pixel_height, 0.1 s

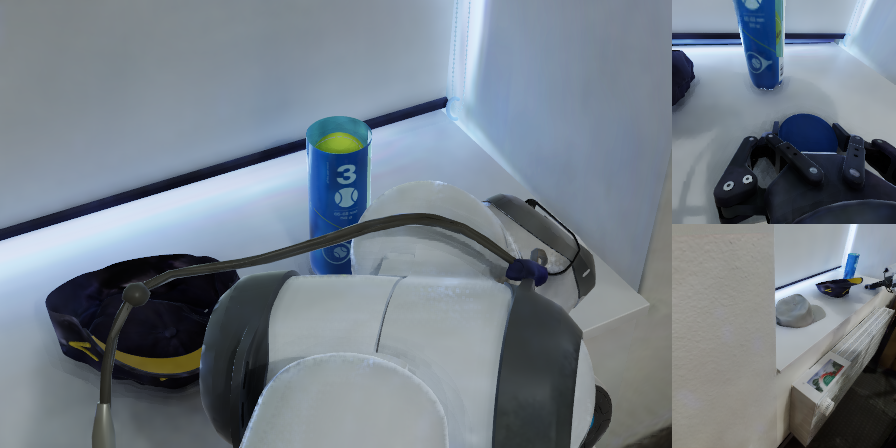R 114 909 916, -29 46 84, 95 0 33, 78. Camera 919, 0 64 77, 100 0 0

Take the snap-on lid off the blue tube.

R434321010500500500460
